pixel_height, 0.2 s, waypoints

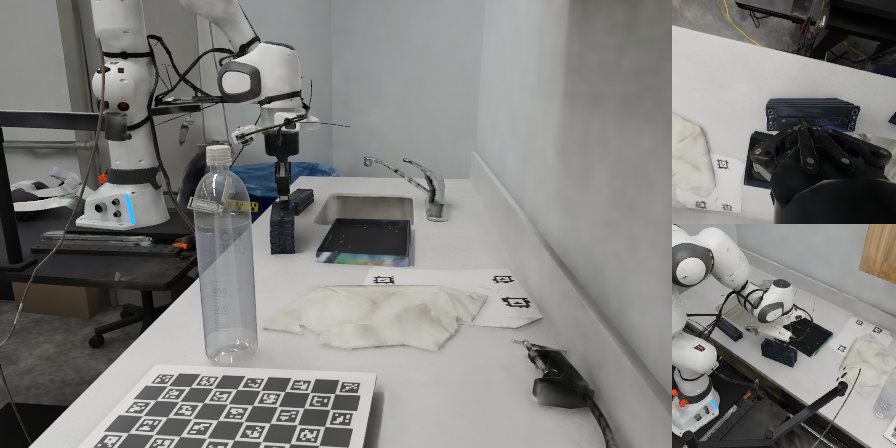R -118 294 1166, -1 100 -1, -8 1 100, 3. Camera 387, 0 28 96, 100 1 0

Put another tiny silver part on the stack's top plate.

R284205093500500500497
